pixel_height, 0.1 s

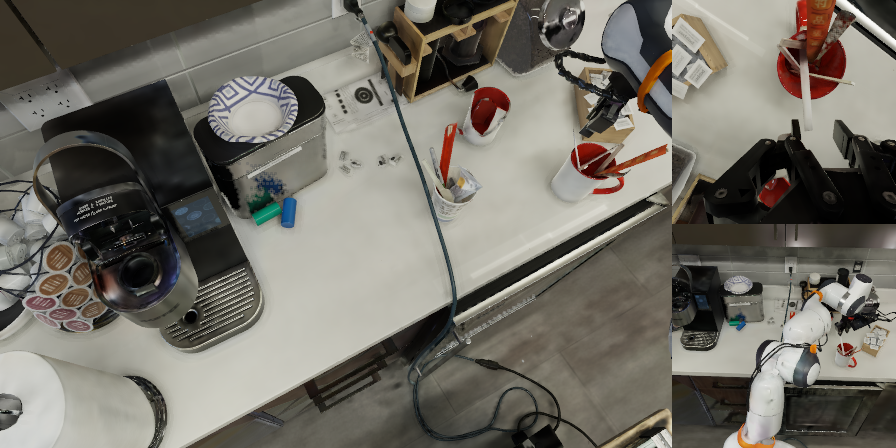R 484 704 550, -6 100 2, -51 -2 -86, 39. Camera 902, 0 90 43, 100 0 0

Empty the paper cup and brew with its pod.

R590122198499499499500
